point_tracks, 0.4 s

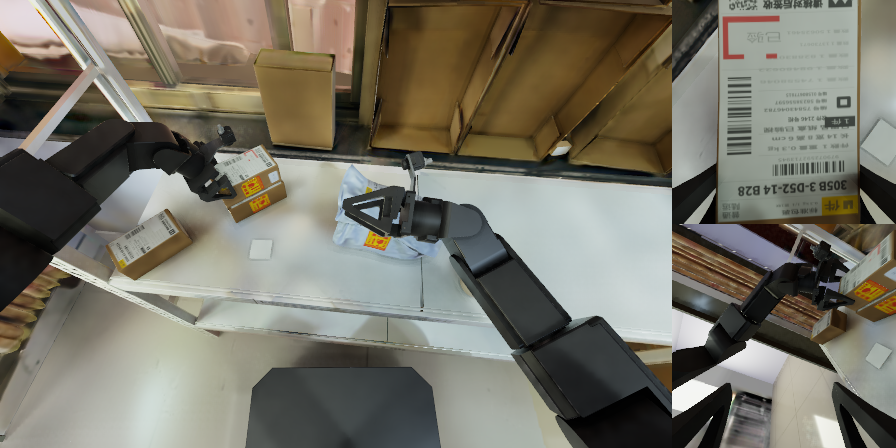R 24 -24 480, -99 -15 8, 7 9 99, 77. L -256 -95 684, 34 26 90, 56 72 -42, 78. Base. Camera 651, 0 -50 -87
0: (426.7, 219.9, 0.470)
1: (350.6, 204.2, 0.432)
2: (351.8, 212.7, 0.528)
10: (182.2, 158.5, 0.576)
11: (233.2, 197.2, 0.663)
12: (216.0, 169.0, 0.704)
base: (0.000, 0.000, 0.000)

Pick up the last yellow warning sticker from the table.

0: (426.7, 219.9, 0.470)
1: (350.5, 204.2, 0.432)
2: (351.7, 212.6, 0.528)
10: (181.9, 159.4, 0.577)
11: (234.6, 201.5, 0.660)
12: (213.5, 167.0, 0.710)
